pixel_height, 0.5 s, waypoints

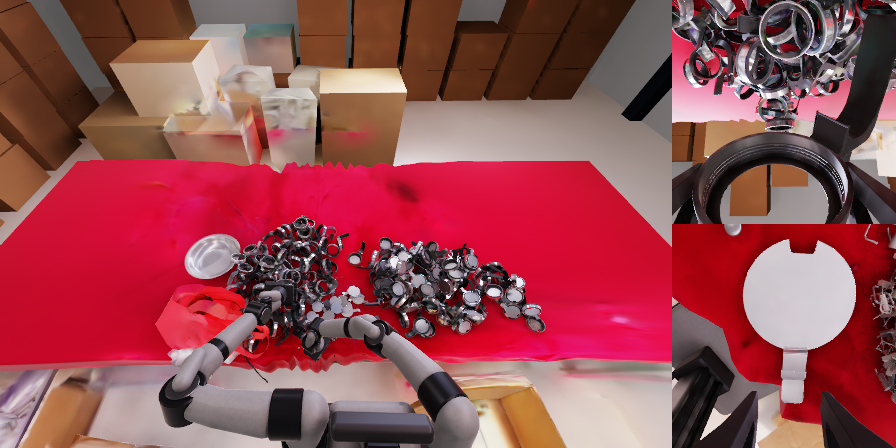R -81 1231 337, -2 100 -1, 55 2 83, 33. L -203 988 514, 4 67 74, -100 0 6, 72. Camera 1265, 0 77 64, 100 0 0

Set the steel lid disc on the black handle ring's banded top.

R319353013500501497501 L285285277500500500459
